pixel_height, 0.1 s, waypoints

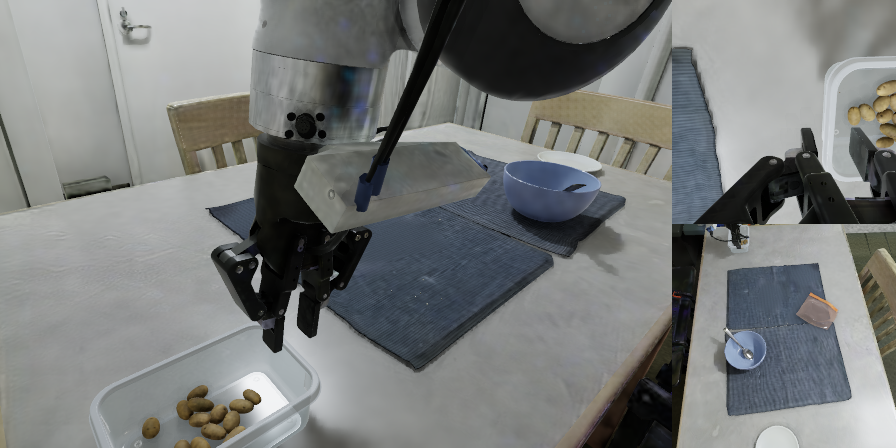R -27 247 275, -8 99 -7, -77 -10 -63, 32. Camera 314, 2 46 89, 100 -5 0

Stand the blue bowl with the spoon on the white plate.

R350266105501499498499
